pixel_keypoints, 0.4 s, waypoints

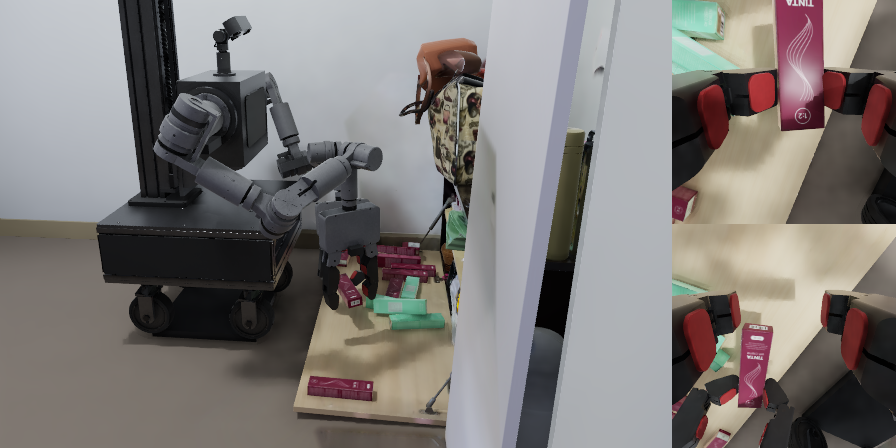R 46 222 1778, 2 93 37, -90 18 -40, 106. L 41 207 1960, 7 99 8, -98 8 -17, 17. Camera 973, 0 -94 -34

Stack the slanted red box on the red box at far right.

R518537526534585522498591536 L507543487505597488513595487
